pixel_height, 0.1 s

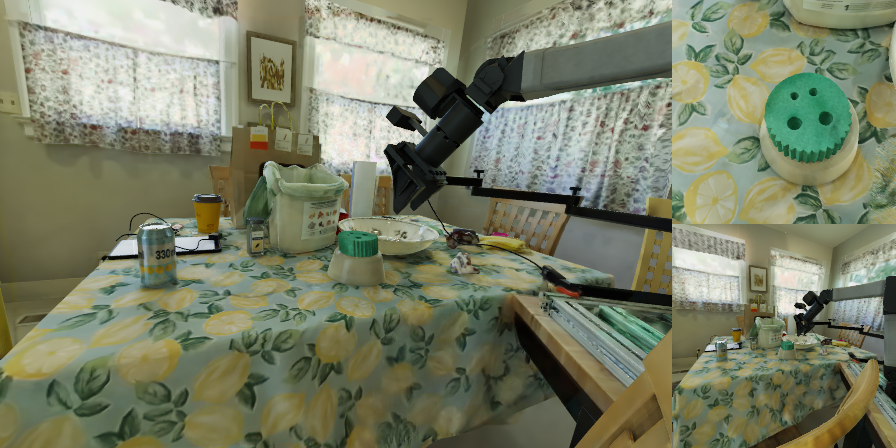R 149 80 557, -50 77 41, 63 0 77, 72. Camera 276, 1 22 98, 100 -7 0

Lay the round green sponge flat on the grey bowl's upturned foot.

done
